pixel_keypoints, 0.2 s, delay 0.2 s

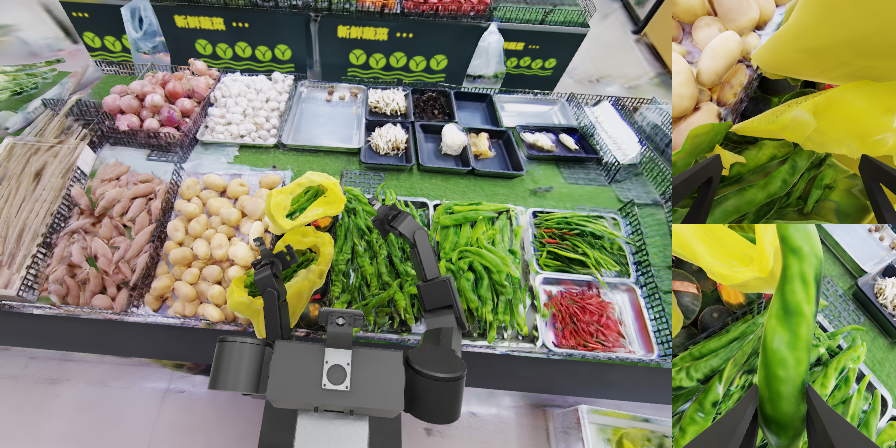R 140 -26 1309, -38 -17 91, 68 -72 15, 30. L -195 105 1294, 6 -31 95, 89 -42 -19, 99. Camera 1327, 2 -54 -84

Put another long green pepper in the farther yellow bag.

R551484497531486500537471496
